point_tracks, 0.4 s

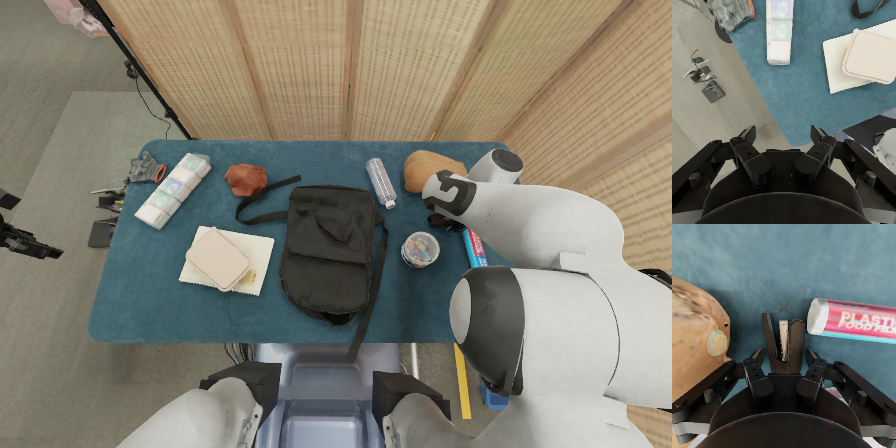R 364 -21 878, -1 36 93, 19 92 -35, 66. L -661 48 601, -1 36 93, 90 41 -14, 85. Camera 835, 1 -36 -93
0: (463.4, 201.8, 0.766)
1: (442.4, 206.0, 0.893)
2: (451.2, 229.7, 0.863)
10: (-24.6, 226.7, 0.489)
11: (59.6, 255.1, 0.593)
12: (24.9, 235.7, 0.608)

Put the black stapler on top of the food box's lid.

0: (463.4, 202.6, 0.765)
1: (444.5, 212.6, 0.884)
2: (448.9, 224.4, 0.869)
10: (-24.4, 226.6, 0.489)
11: (59.7, 255.1, 0.593)
12: (25.0, 235.6, 0.608)
